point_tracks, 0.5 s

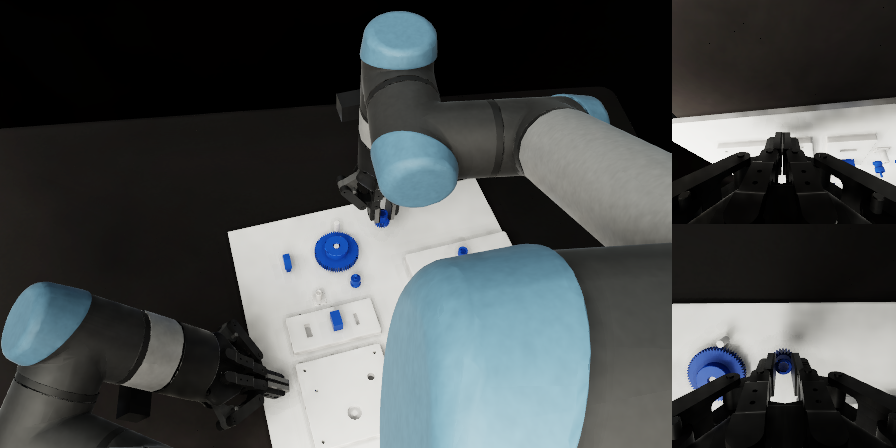R 65 -21 861, 0 56 83, 96 -22 15, 14. L -76 193 744, 67 37 64, -9 -82 56, 1. Camera 755, 0 -57 -82
0: (388.6, 151.3, 0.762)
1: (371.2, 211.3, 0.859)
2: (394.8, 205.9, 0.864)
10: (190.2, 362.8, 0.666)
11: (272.5, 376.6, 0.750)
12: (273.1, 393.9, 0.737)

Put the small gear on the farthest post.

0: (336.9, 143.5, 0.749)
1: (330.1, 204.3, 0.847)
2: (344.2, 201.1, 0.850)
10: (190.2, 362.9, 0.666)
11: (272.5, 377.0, 0.749)
12: (273.1, 393.5, 0.738)
